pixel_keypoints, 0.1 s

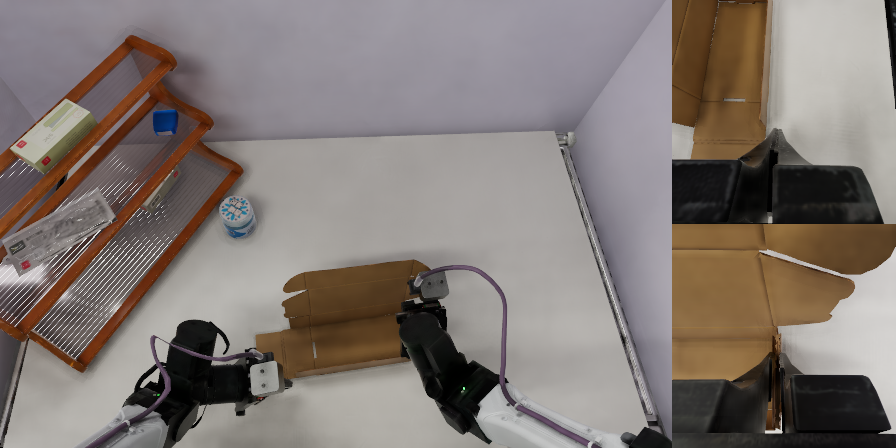R 132 169 888, -13 -47 87, 99 -12 8, 8. L -84 271 838, 89 8 44, 15 88 -46, 0. Camera 918, 1 -46 -89

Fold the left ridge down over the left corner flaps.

R594719506568652508581649508 L391747519460748517459730517
